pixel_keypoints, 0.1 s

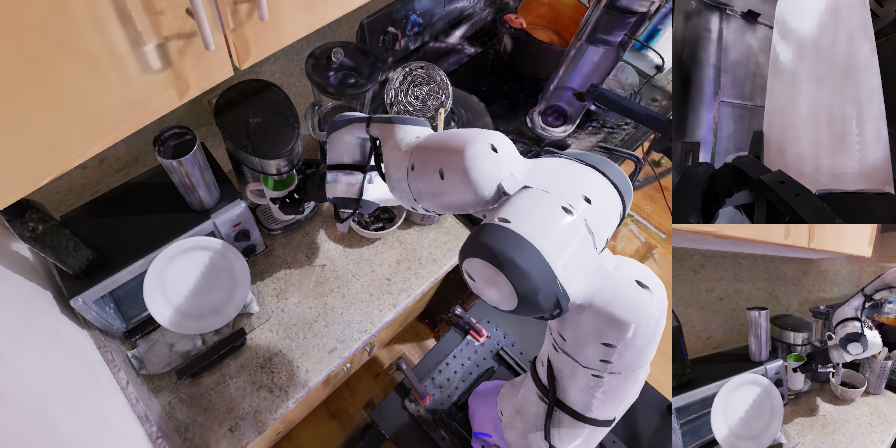R -134 -92 1036, -80 -5 60, -37 83 -42, 83. Camera 1006, 0 -46 -89

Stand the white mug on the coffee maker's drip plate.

R483443500451427493439460508
